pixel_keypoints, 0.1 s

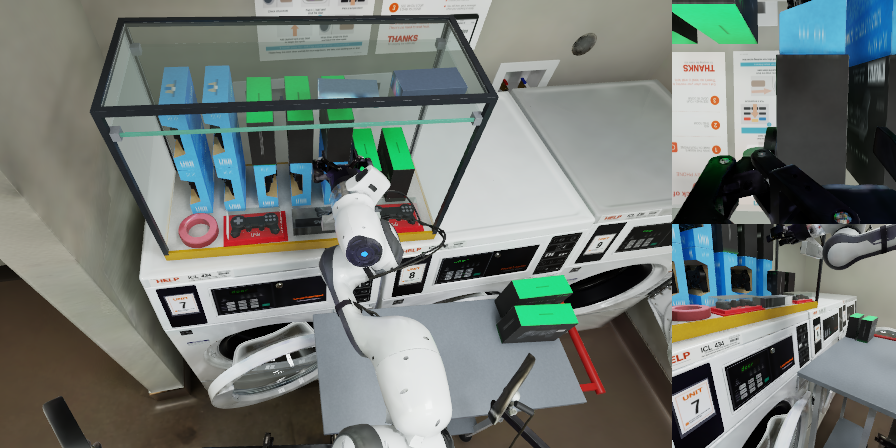R 7 -172 1030, -13 -66 74, -99 6 -12, 74. Camera 1028, 7 -58 -81

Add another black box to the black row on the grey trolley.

R512427482523381481488383481
